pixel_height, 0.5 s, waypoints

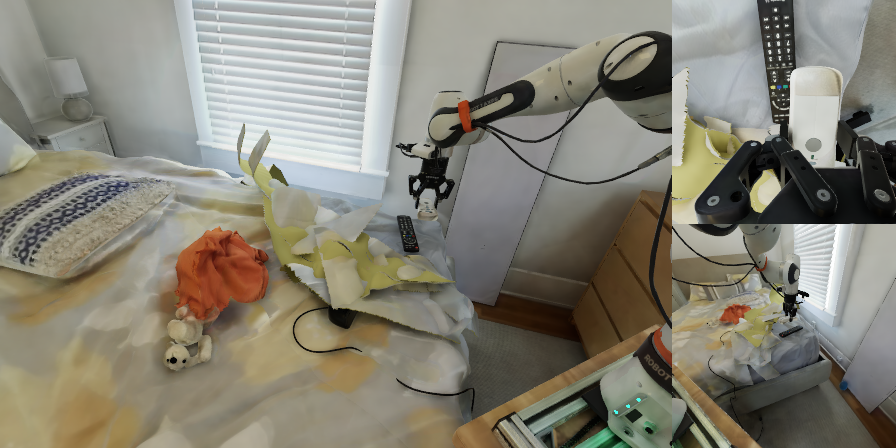R 307 570 966, -4 99 -12, 99 3 -11, 55. Camera 712, 2 56 83, 100 -4 0

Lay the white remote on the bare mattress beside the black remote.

R433213094500490496460
